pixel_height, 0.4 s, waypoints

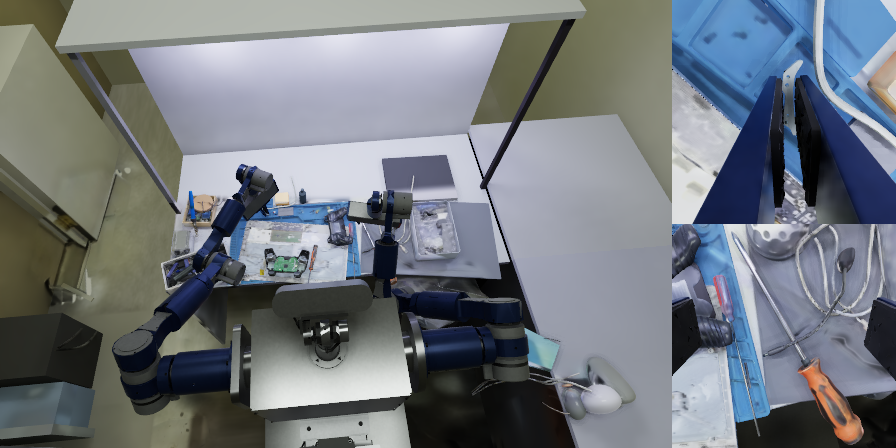R 105 1098 645, 7 93 36, 98 0 -18, 86. L -278 1232 771, 3 98 17, 68 -15 72, 5. Camera 1258, -1 86 50, 100 1 0

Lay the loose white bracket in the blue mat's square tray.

R374222161 L265212018500500500495
